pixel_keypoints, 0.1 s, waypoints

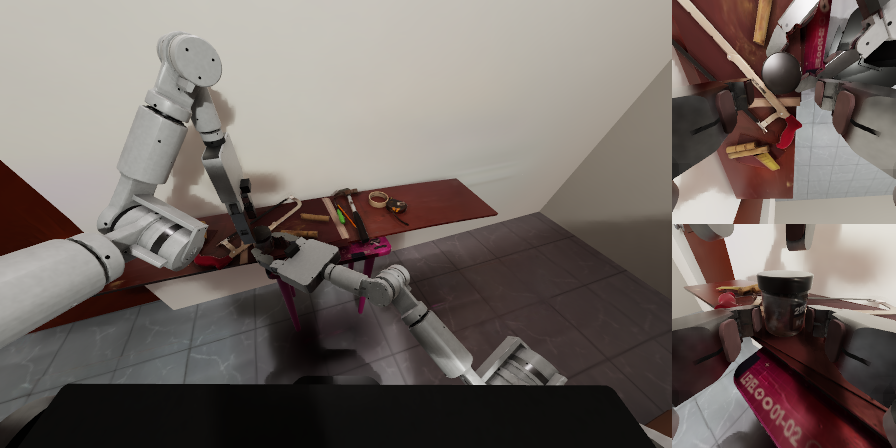R -249 76 775, -78 -20 59, 58 -55 60, 76. L -279 12 712, 3 72 69, 20 68 -71, 102. Base. Camera 633, 0 -71 -70

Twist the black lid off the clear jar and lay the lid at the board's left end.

R452547501421543504440521496 L410457509419522511424482509 B500500499
